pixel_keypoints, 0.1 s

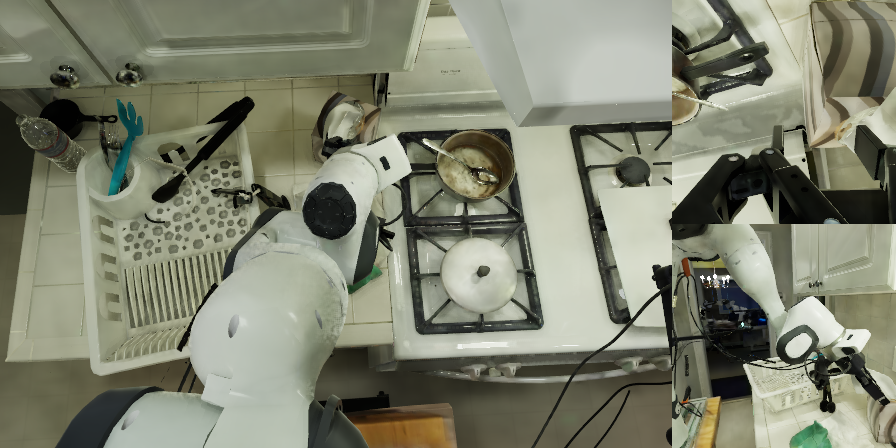R 61 -142 878, 20 -37 91, -94 -33 8, 56. Camera 975, 0 -28 -96

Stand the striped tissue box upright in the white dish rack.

R520403510549385506514368507
